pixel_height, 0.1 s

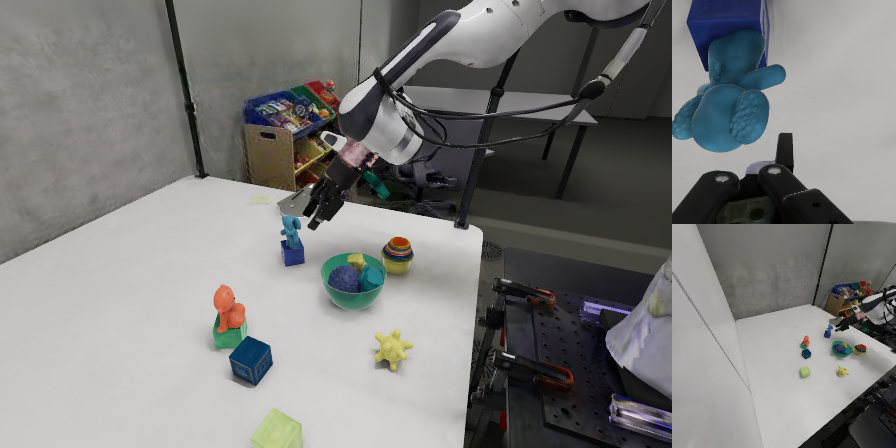R -63 404 715, -57 80 -15, 25 0 -97, 63. Camera 571, 0 50 86, 100 0 0

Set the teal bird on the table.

R325221179512522482501
